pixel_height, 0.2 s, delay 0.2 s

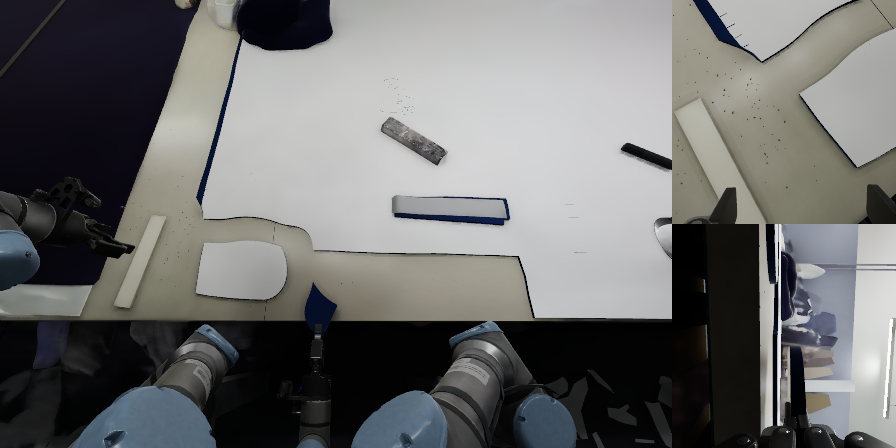R -54 850 69, 1 0 100, 0 -100 0, 4. L -521 633 254, 16 97 18, 82 -2 -57, 88. Camera 875, -1 91 42, 100 1 0

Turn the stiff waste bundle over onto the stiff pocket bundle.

R319329035500500500497 L107242251503502501500
